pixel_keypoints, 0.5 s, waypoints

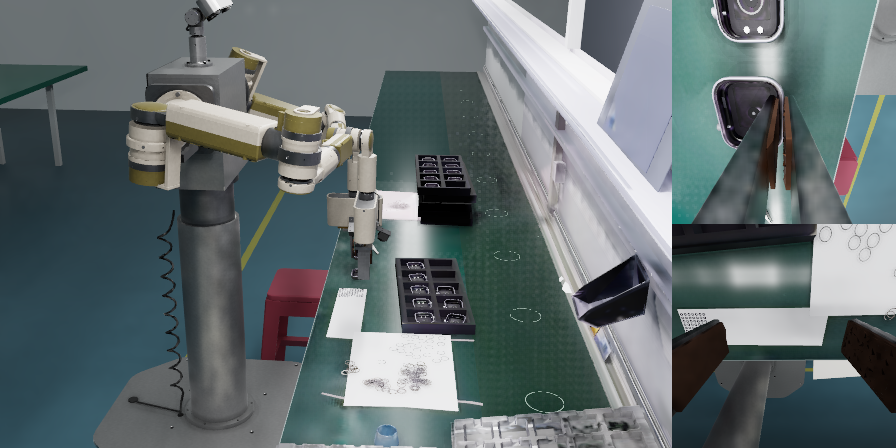R 68 98 1826, 0 94 34, -11 34 -94, 84. L 52 80 2192, 0 94 34, -99 -4 10, 3. Camera 869, 0 -94 -34

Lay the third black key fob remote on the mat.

R530490500530551498527575502 L519488501515548501520549501
